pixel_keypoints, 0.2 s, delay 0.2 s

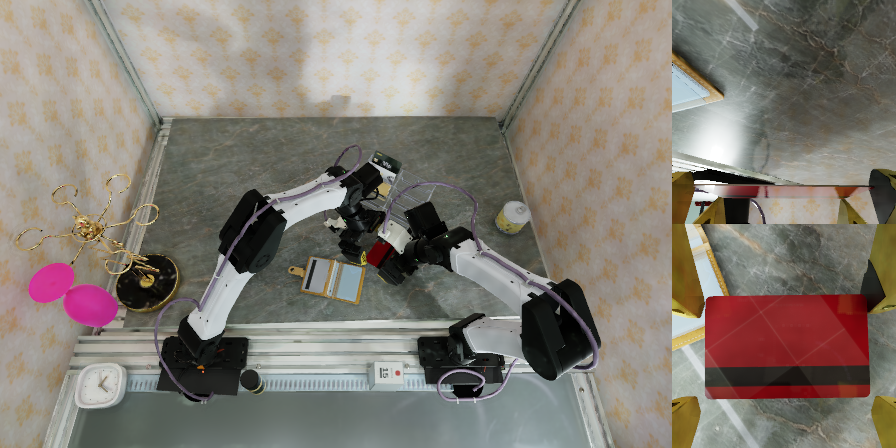R 145 88 986, -39 20 90, 57 -71 41, 85. L 98 63 1007, 44 69 58, 56 -71 42, 84. Camera 960, 2 -49 -87

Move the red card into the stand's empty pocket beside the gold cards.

R584542500545577498568528501 L519487498546515496528556501
